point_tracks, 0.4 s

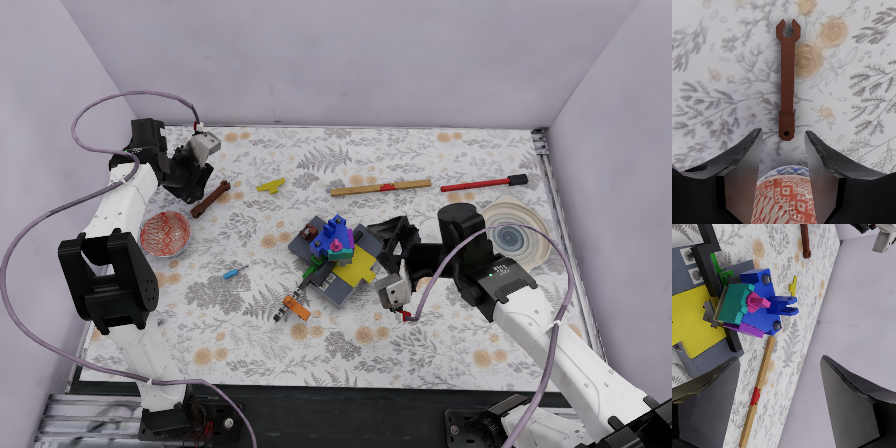R 75 41 752, -85 1 52, -32 -80 -50, 65. L -339 -83 961, 23 -3 97, 79 59 -17, 35. Camera 909, 0 -46 -89
0: (438.9, 246.9, 0.690)
1: (381.8, 262.7, 0.774)
2: (369.7, 227.7, 0.731)
10: (162.8, 186.3, 0.844)
11: (203.7, 196.0, 0.956)
12: (186.8, 182.9, 0.966)

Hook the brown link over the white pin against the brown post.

0: (438.9, 246.9, 0.690)
1: (381.8, 262.6, 0.773)
2: (369.8, 227.9, 0.731)
10: (161.1, 190.0, 0.867)
11: (203.7, 202.2, 0.974)
12: (187.8, 189.8, 0.989)
